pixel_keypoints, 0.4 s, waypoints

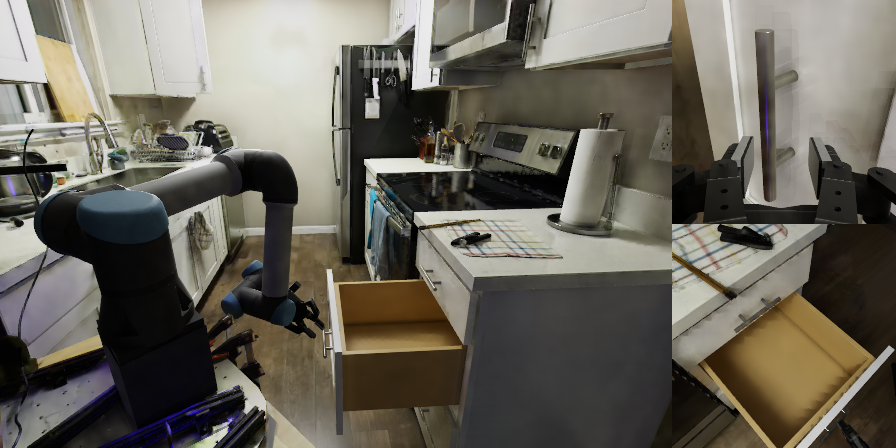R -67 349 1079, 73 69 1, 67 -71 -22, 35. Camera 373, -1 -94 -34

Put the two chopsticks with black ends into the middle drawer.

R454543513468591523482579509
